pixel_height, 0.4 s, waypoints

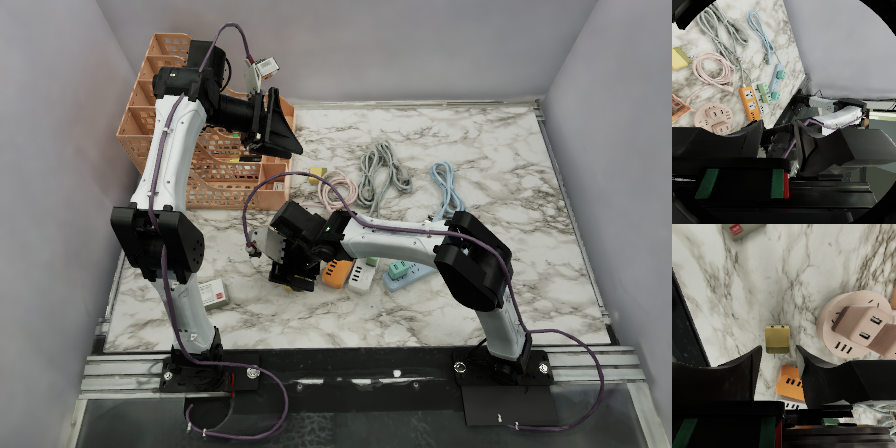R -90 896 382, -53 85 4, 6 -1 100, 54. L -86 637 530, 88 47 11, 47 -78 -41, 51. Camera 948, 0 87 50, 100 0 0

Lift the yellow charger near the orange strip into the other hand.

R297279030500500499501 L291148311500500500499
